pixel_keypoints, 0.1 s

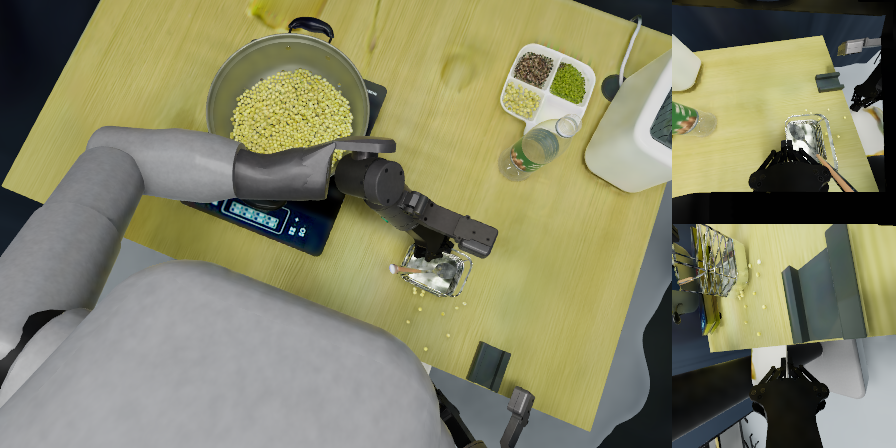R 169 297 875, -39 -55 74, 57 48 66, 3. L 190 40 794, 58 40 71, -44 89 -14, 2. Camera 887, 0 -15 -99

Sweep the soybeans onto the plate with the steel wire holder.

R627821500588734502591737498 L576496499607545500611532499
